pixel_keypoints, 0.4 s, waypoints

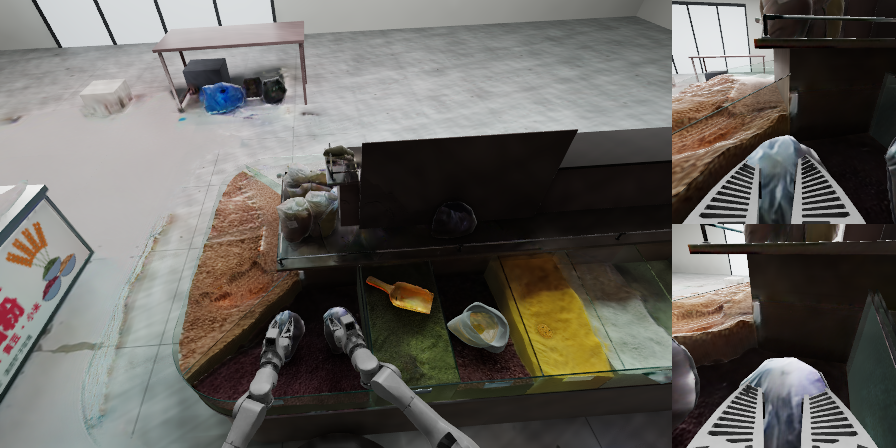R 2 369 1378, -31 -29 90, 93 -28 23, 47. L -206 383 1358, 8 -44 89, 100 3 -7, 41. Camera 1379, -3 -70 -71

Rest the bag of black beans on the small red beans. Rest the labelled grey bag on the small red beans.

R510660500490640498511630502 L442675500460643500440641501
